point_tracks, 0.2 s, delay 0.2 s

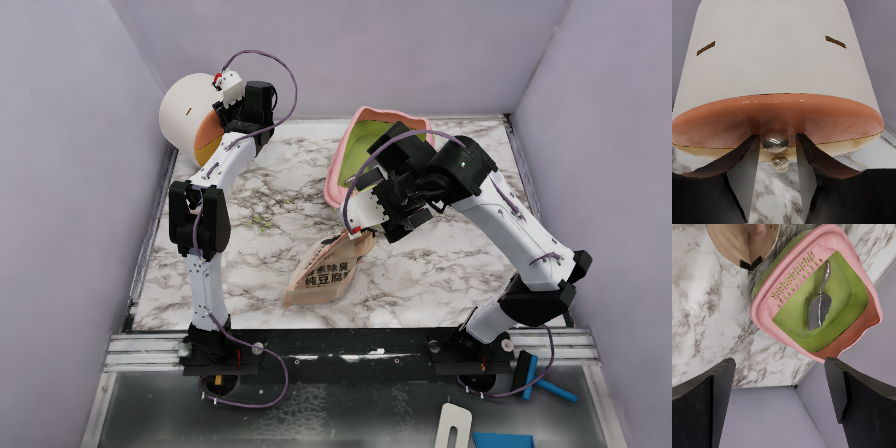R 114 -47 740, -30 19 93, -51 -86 2, 80. L -292 -284 1001, -70 -44 56, 69 -63 36, 34. Camera 951, -2 -49 -87
0: (423.9, 182.6, 0.628)
1: (405.3, 221.9, 0.739)
2: (380.1, 179.0, 0.741)
10: (253.5, 132.6, 0.933)
11: (236.0, 114.1, 1.011)
12: (220.2, 124.7, 0.991)

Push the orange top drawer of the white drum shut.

0: (423.8, 182.7, 0.628)
1: (405.3, 222.1, 0.739)
2: (379.9, 179.0, 0.741)
10: (252.8, 132.8, 0.933)
11: (235.0, 114.7, 1.011)
12: (219.2, 125.4, 0.991)
